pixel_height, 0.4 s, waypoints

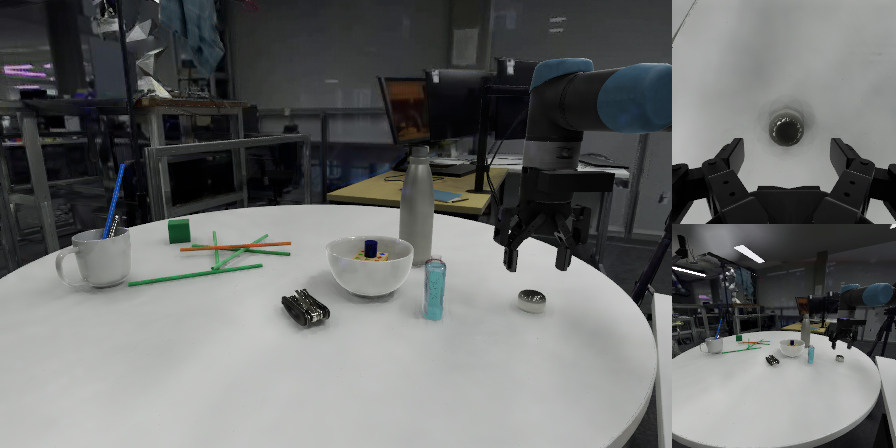R 320 229 615, 0 100 0, -100 0 -6, 75. Camera 304, 0 25 97, 100 0 0

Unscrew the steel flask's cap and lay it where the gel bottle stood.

R537259085500500500501
